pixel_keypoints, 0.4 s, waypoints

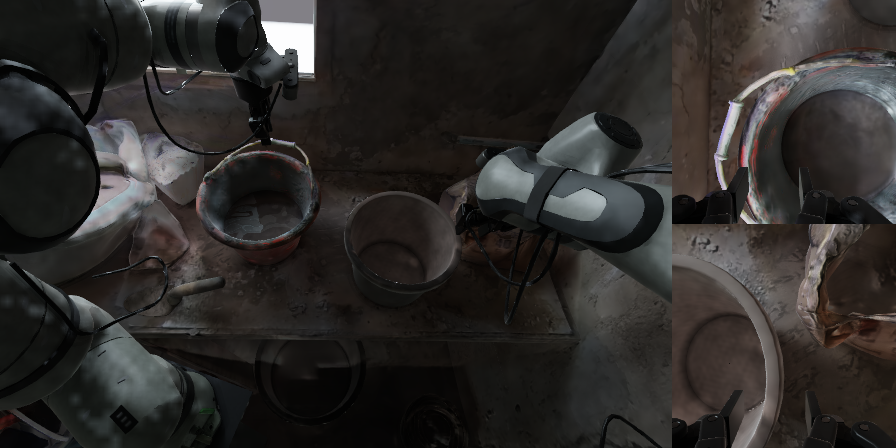R 295 13 758, -18 38 91, 98 11 15, 50. L -161 -210 809, 5 55 84, 4 83 -55, 42. Camera 847, 5 -57 -82

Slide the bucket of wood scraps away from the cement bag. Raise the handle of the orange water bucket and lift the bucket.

R665472512615504509646509511 L434292550437371542443350538
